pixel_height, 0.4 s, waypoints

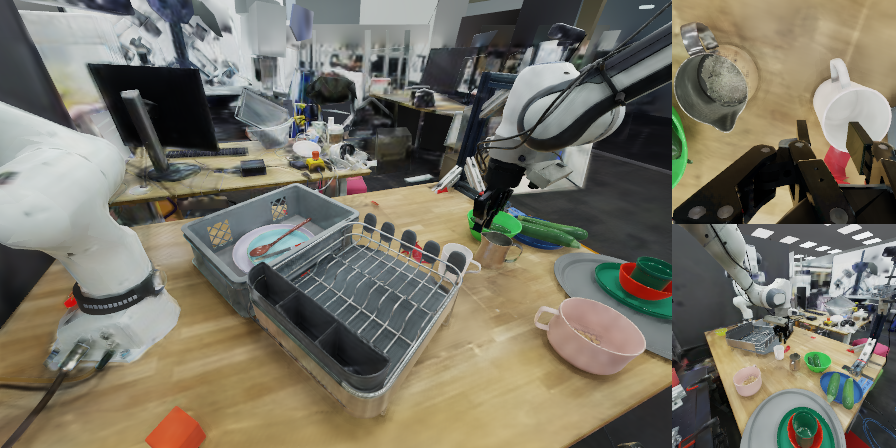R 372 364 557, -5 100 -5, -80 -7 -59, 33. Camera 520, 1 55 83, 100 -2 0

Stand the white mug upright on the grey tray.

R471232129501500499501
